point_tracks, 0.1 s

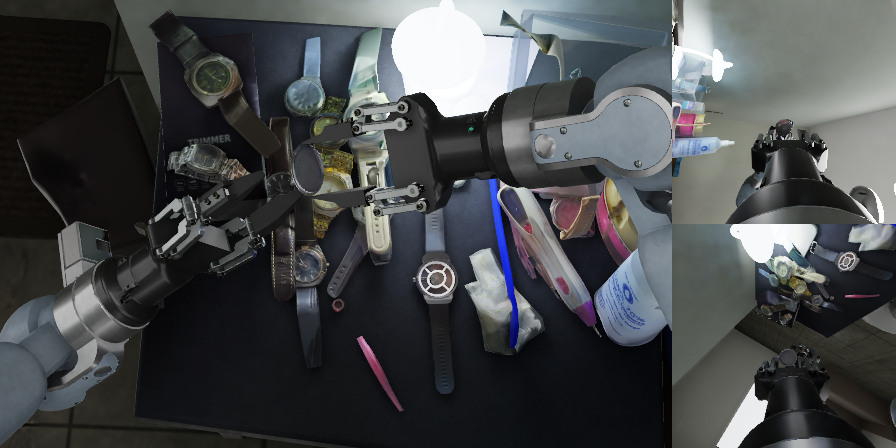R -15 -47 855, -80 8 59, 20 97 14, 43. L -52 -30 869, 76 -50 -41, -57 -24 -78, 52. Camera 1101, 0 -30 -95
0: (441.6, 150.4, 0.785)
1: (310.3, 130.9, 0.851)
2: (325.5, 204.8, 0.860)
10: (176.2, 257.0, 0.918)
11: (247.8, 176.5, 0.841)
12: (300.5, 199.5, 0.897)

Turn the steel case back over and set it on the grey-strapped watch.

0: (440.0, 150.4, 0.781)
1: (307.3, 132.6, 0.846)
2: (321.7, 202.6, 0.855)
10: (176.1, 257.2, 0.918)
11: (247.5, 176.5, 0.841)
12: (300.5, 199.6, 0.898)
